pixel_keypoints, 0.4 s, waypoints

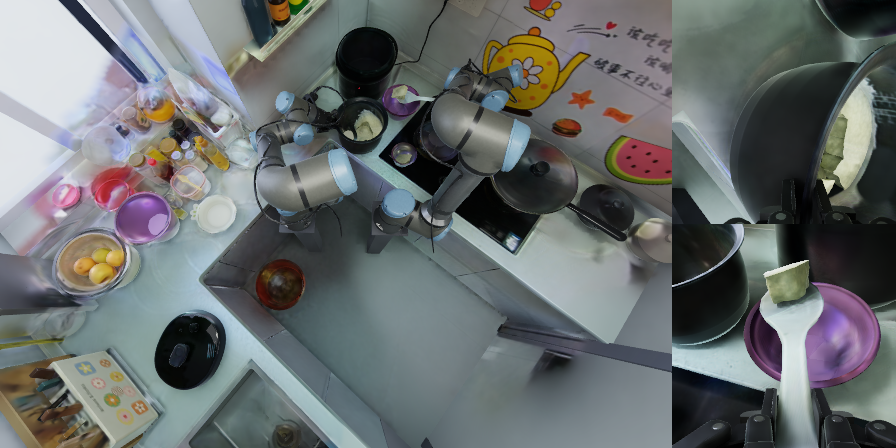R 432 -540 1198, -68 -6 73, 38 -88 29, 26. L 7 -438 1220, 63 -2 78, 70 -42 -58, 14. Camera 1207, -3 -26 -97

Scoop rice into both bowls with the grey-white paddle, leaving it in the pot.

R626311520598323523599318517 L484343500503353503500357497
